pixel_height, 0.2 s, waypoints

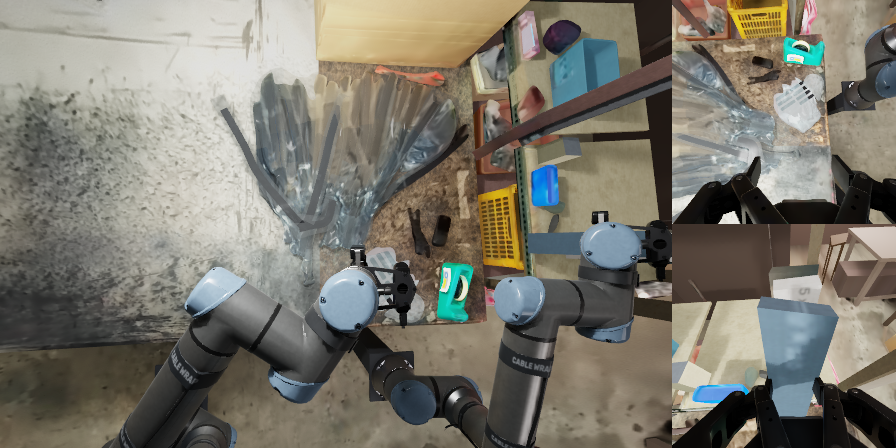R 720 701 11, 68 73 2, 1 2 -100, 50. L 164 739 -68, 26 96 0, 1 0 -100, 87. Camera 1197, 15 99 7, 99 -15 0

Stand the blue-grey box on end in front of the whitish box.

R607245502498500498460 L361280456500500501501
